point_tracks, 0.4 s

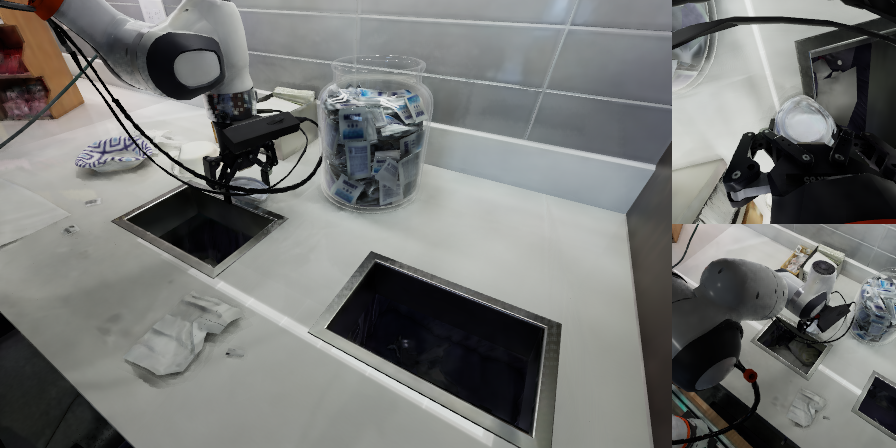R -186 -63 696, 1 79 61, -72 43 -55, 88. Camera 381, -1 -79 -61
0: (237.6, 140.6, 0.623)
1: (269.4, 185.0, 0.726)
2: (225.2, 204.3, 0.667)

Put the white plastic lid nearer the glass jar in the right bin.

0: (237.6, 140.5, 0.622)
1: (269.5, 185.1, 0.724)
2: (225.2, 204.4, 0.665)
